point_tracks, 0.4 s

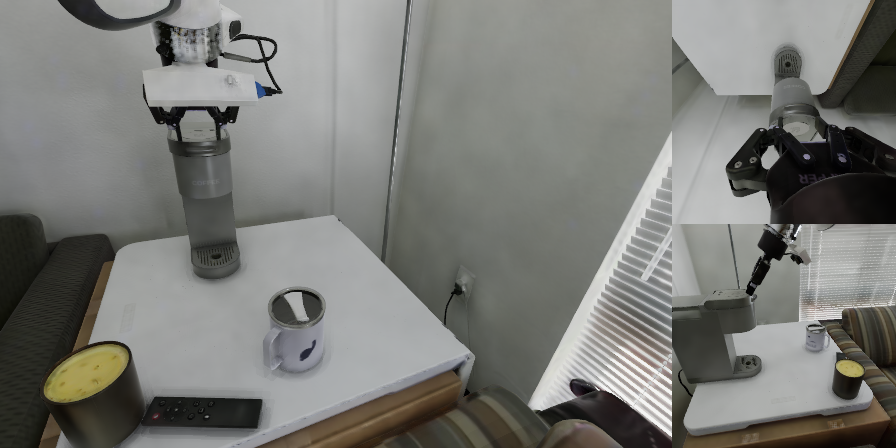R -247 -161 571, -26 51 82, -92 13 -38, 60. Camera 442, 5 -89 -45
0: (191.8, 75.6, 0.472)
1: (222.6, 134.3, 0.586)
2: (174.5, 135.5, 0.556)

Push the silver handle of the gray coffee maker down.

0: (192.6, 79.9, 0.477)
1: (223.1, 136.0, 0.592)
2: (176.0, 137.3, 0.563)
